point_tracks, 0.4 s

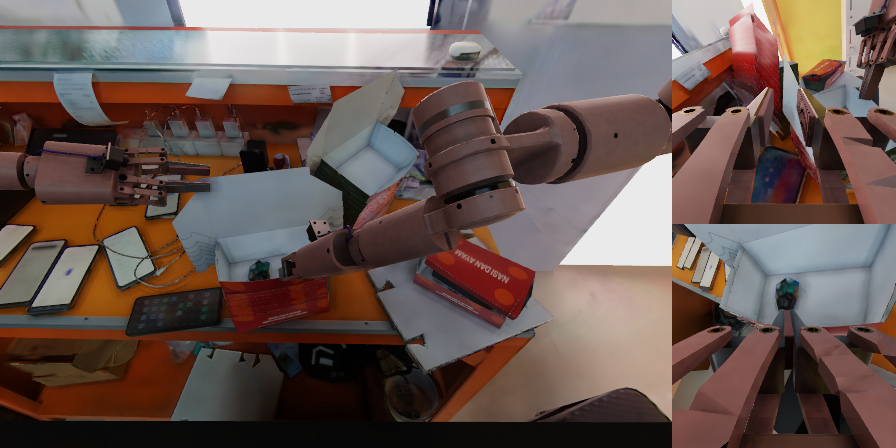R -77 77 497, -57 27 78, 81 1 59, 0. L -211 -71 497, 93 -1 37, 17 90 -41, 22. Base. Head 0 46. Camera 575, 0 -69 -72
0: (329.5, 259.5, 0.404)
1: (280.9, 273.9, 0.492)
2: (292.5, 272.8, 0.503)
10: (107.7, 174.8, 0.452)
11: (200.0, 189.7, 0.488)
12: (199.9, 167.1, 0.505)
base: (0.000, 0.000, 0.000)
head: (-0.001, 0.799)

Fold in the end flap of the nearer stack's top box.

0: (329.4, 259.5, 0.404)
1: (280.9, 273.9, 0.492)
2: (292.5, 272.8, 0.503)
10: (114.5, 175.3, 0.453)
11: (205.9, 184.4, 0.493)
12: (205.8, 172.8, 0.502)
head: (0.000, 0.797)
